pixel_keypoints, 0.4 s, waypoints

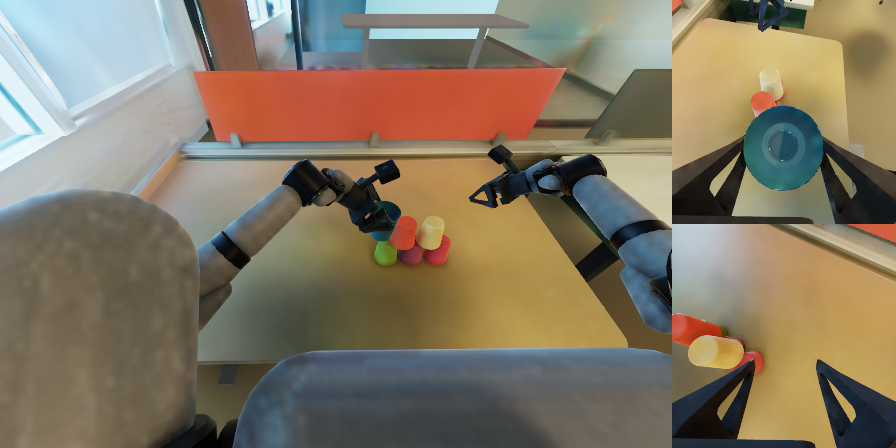R 420 -87 735, -39 13 91, 82 -41 40, 75. L 114 -20 614, 73 37 57, 18 70 -69, 75. Base. Camera 683, 0 -70 -72

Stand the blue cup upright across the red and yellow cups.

R688438500634465498655445502 L551436565587486564573453551 B500500500
